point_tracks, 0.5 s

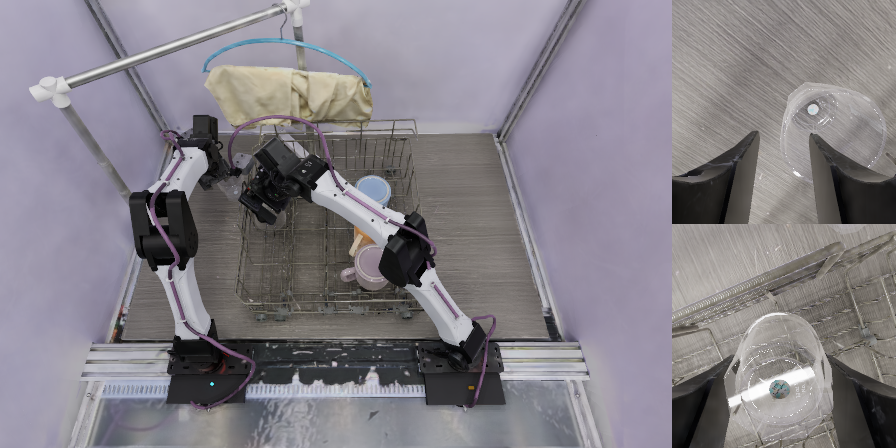R -178 -45 941, -63 17 76, 35 -81 47, 71. L -352 -126 1082, -29 5 95, 78 -57 27, 43. Camera 970, -1 -50 -87
0: (291.7, 196.0, 0.850)
1: (258.5, 220.9, 0.920)
2: (274.3, 192.9, 0.963)
10: (215.7, 173.9, 0.968)
11: (225.5, 175.5, 1.090)
12: (207.1, 186.9, 1.074)

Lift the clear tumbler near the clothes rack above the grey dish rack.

0: (292.9, 205.9, 0.887)
1: (262.3, 227.9, 0.959)
2: (273.5, 204.8, 0.995)
10: (217.2, 177.0, 0.991)
11: (226.6, 178.5, 1.113)
12: (210.0, 188.6, 1.099)
